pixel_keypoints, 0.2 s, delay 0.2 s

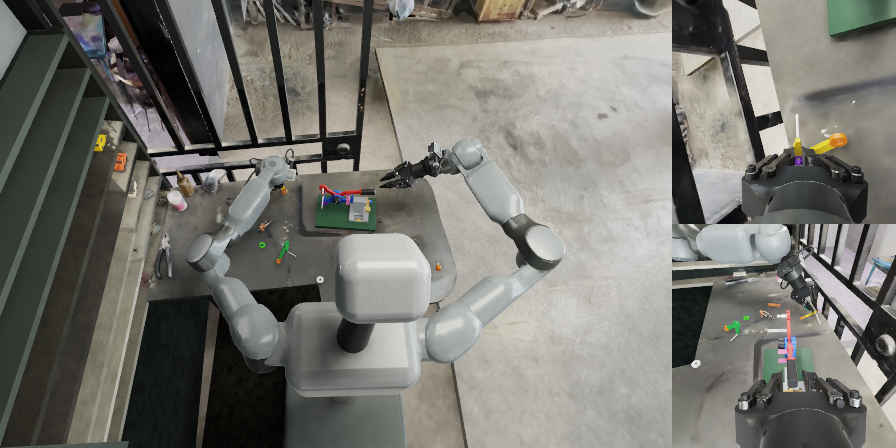R 164 -144 1292, -78 24 57, 9 -87 49, 28. L -220 -188 1508, -1 -4 100, -15 99 4, 13. Camera 1283, 0 -49 -87

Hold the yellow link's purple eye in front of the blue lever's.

R577423500546450498546429502 L443436486450442486452434486
